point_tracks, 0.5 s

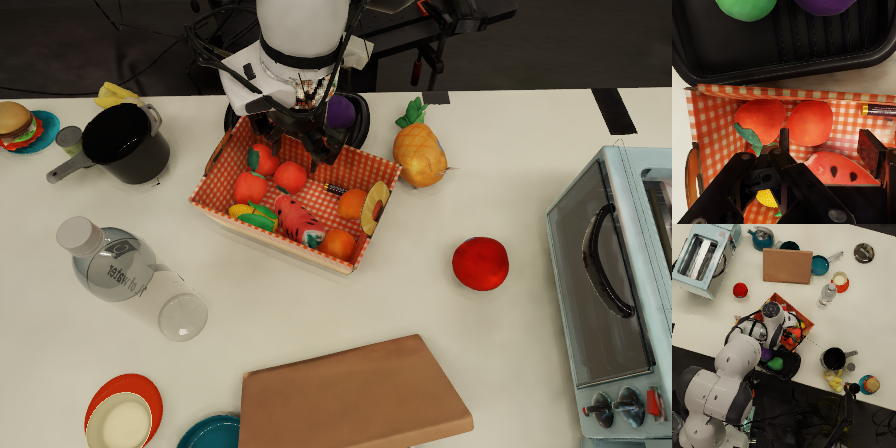R -61 -102 658, -12 38 92, 92 39 -5, 60. Camera 631, -2 -45 -89
0: (298.4, 106.9, 0.548)
1: (271.6, 146.8, 0.660)
2: (319.6, 166.7, 0.657)

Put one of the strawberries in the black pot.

0: (296.8, 131.1, 0.587)
1: (272.5, 166.5, 0.699)
2: (318.0, 185.0, 0.694)
